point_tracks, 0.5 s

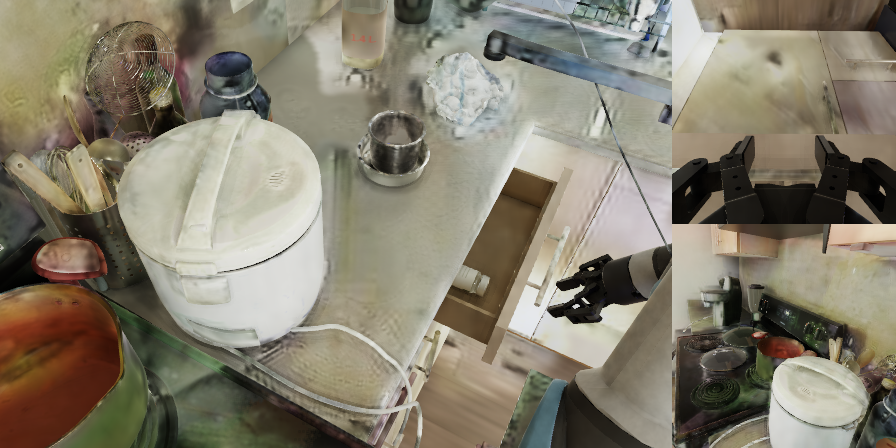R 404 132 1010, -52 32 80, -48 66 -58, 54. Camera 905, 0 -66 -75
0: (623.0, 281.8, 0.915)
1: (566.4, 282.6, 1.032)
2: (556.1, 313.1, 0.989)

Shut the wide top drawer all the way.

0: (611.0, 279.6, 0.924)
1: (556.1, 280.6, 1.041)
2: (545.6, 310.7, 0.999)
